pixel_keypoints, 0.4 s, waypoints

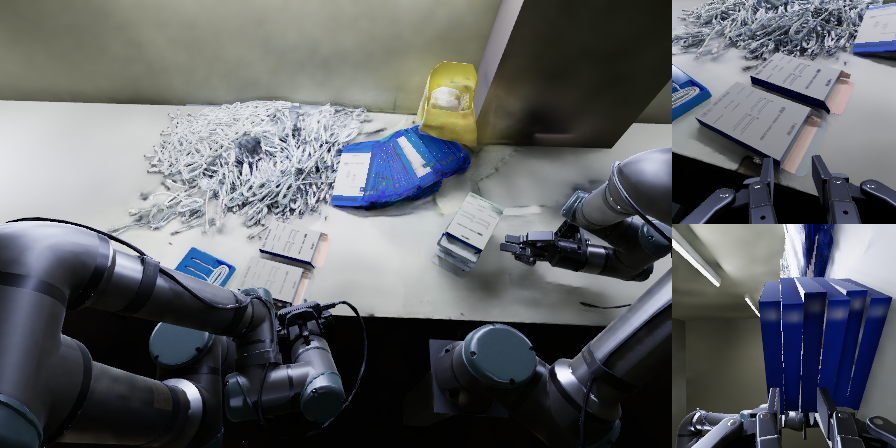R 444 50 975, -97 -19 18, 4 56 83, 36. L -92 200 904, -23 -31 92, 96 -24 15, 37. Camera 939, -1 -54 -84

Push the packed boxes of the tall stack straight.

R745539462703506438686540485 L480662454494609465449628456
